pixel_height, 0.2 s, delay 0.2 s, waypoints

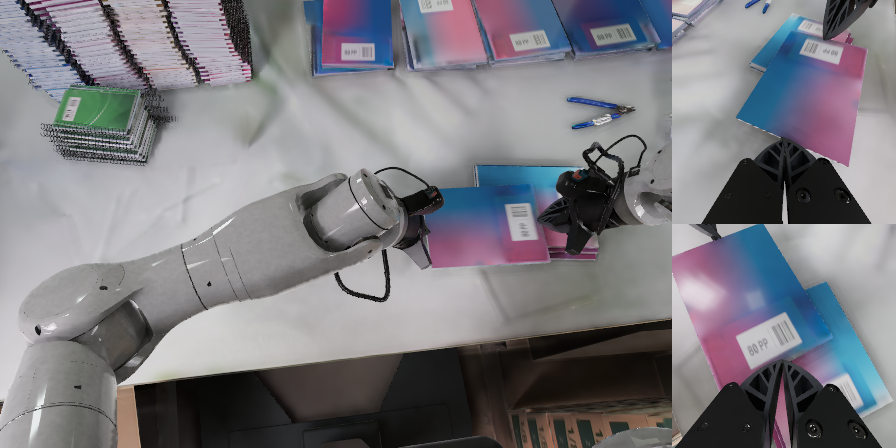R 352 761 300, -37 91 18, 43 0 91, 0. L 143 760 288, 48 83 26, 45 2 -89, 0. Camera 815, 0 93 36, 100 0 0

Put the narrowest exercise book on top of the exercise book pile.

R552222057500498502501 L437228061500501498500
